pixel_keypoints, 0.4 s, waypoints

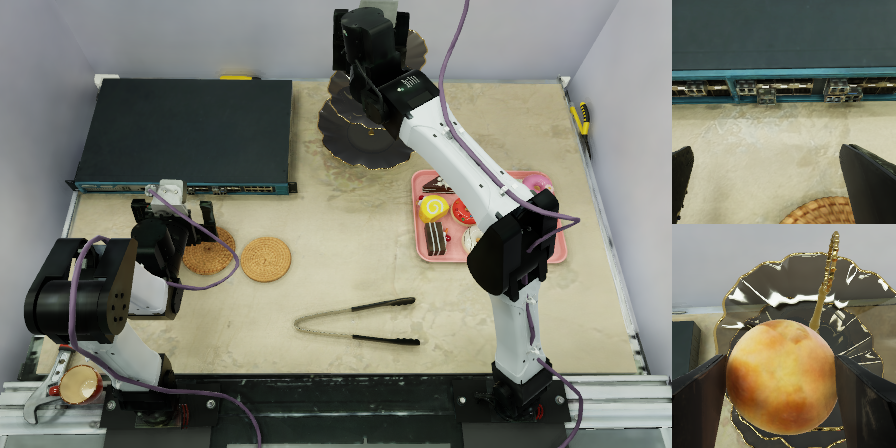R 57 -307 884, 5 -72 69, 100 5 -3, 64. L -302 -30 1032, 0 -75 66, 100 3 4, 88. Camera 954, 1 -47 -88

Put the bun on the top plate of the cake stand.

R527286535502233531546232534 L338548500377479500324476500
